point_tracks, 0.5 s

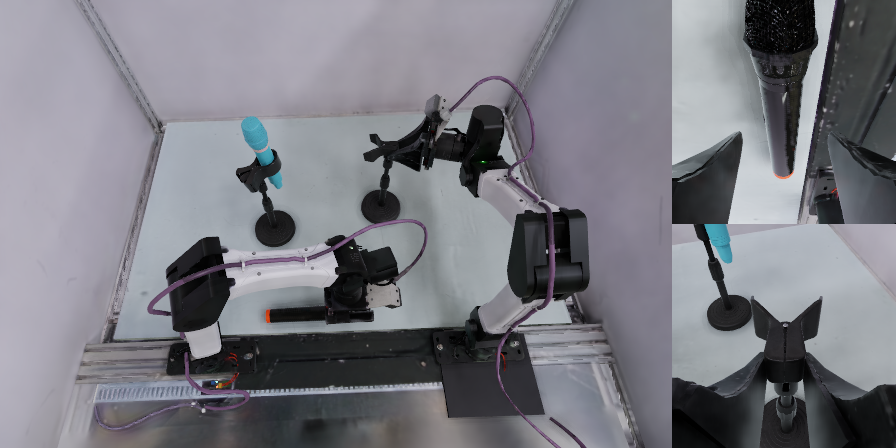R 132 -168 876, -96 -19 20, 27 -84 48, 26. L -6 186 878, 5 49 87, 5 87 -49, 62. Camera 937, -1 -49 -87
0: (448.3, 158.5, 0.852)
1: (392.4, 157.6, 0.865)
2: (396.4, 142.5, 0.887)
10: (330.0, 287.8, 0.774)
11: (334.4, 324.0, 0.858)
12: (332.7, 288.9, 0.898)

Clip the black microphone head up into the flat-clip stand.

0: (448.1, 159.3, 0.854)
1: (393.4, 154.3, 0.873)
2: (395.1, 147.8, 0.883)
10: (329.2, 287.9, 0.774)
11: (332.6, 324.3, 0.858)
12: (331.3, 289.0, 0.899)
